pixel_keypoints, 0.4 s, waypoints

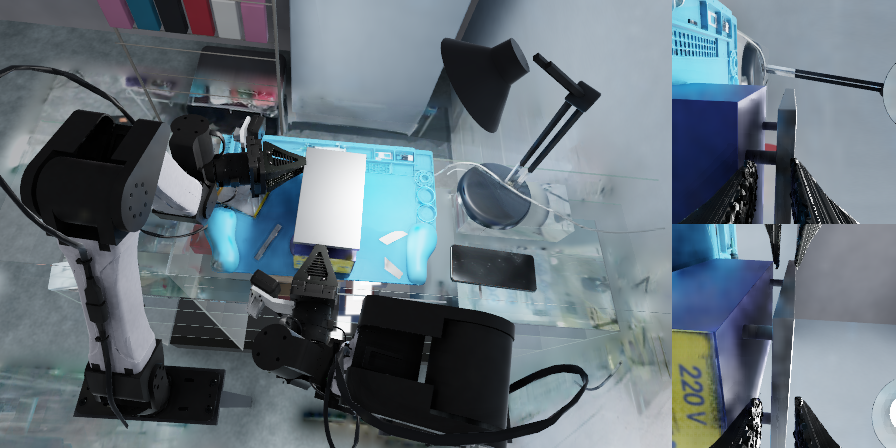R -26 48 654, 11 -87 47, 6 -47 -88, 18. L -66 -106 725, 97 -11 21, 14 -45 -88, 19. Camera 714, 8 -41 -91

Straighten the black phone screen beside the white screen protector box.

R463688476461582496460559460 L374414501442384486443415518
